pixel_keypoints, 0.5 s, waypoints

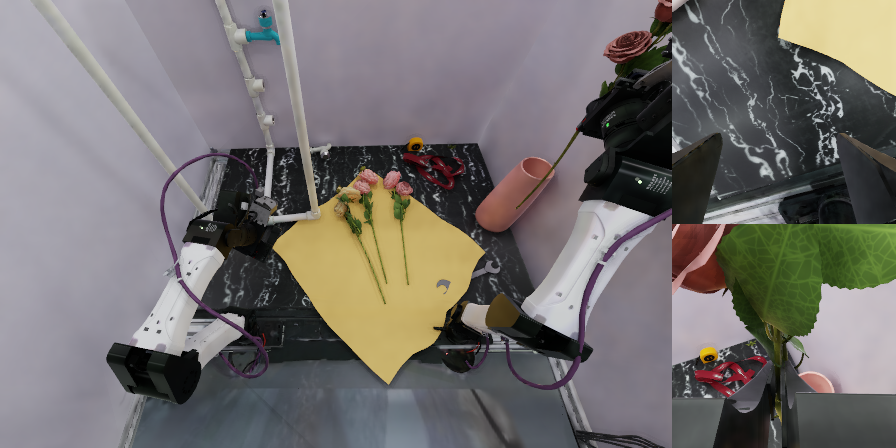R 486 -224 491, 36 -80 48, 93 33 -16, 3. L -237 62 774, 9 3 100, 89 44 -10, 86. Camera 852, -2 -51 -86

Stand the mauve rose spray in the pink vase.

R812335476800252433811255436 L400535500
